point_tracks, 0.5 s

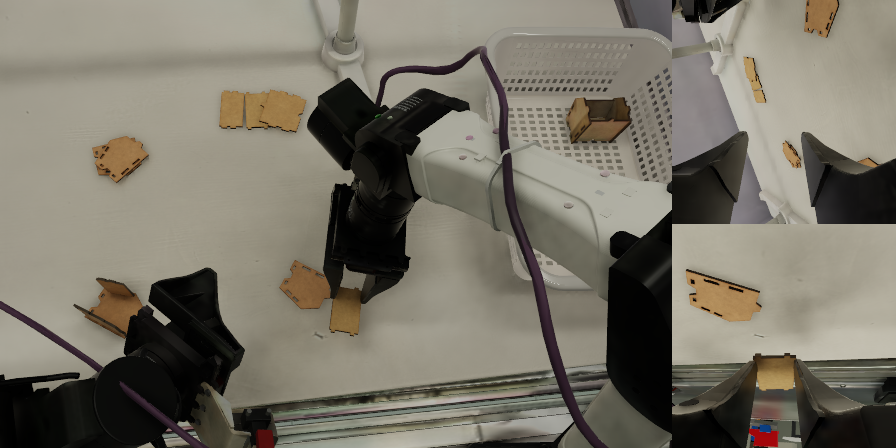R 16 72 686, -20 49 85, 98 18 12, 32. L -130 76 591, 51 -35 78, -32 77 55, 44. Camera 719, 9 -37 -93
0: (376.9, 237.4, 0.584)
1: (328.1, 282.8, 0.683)
2: (372.0, 290.6, 0.689)
10: (105.1, 365.7, 0.497)
11: (198.3, 323.0, 0.608)
12: (211.1, 277.4, 0.573)

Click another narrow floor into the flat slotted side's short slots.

0: (352.7, 201.1, 0.569)
1: (298.7, 260.4, 0.657)
2: (329.9, 280.5, 0.655)
10: (137.4, 372.1, 0.499)
11: (226.0, 318.5, 0.607)
12: (245.3, 282.4, 0.565)
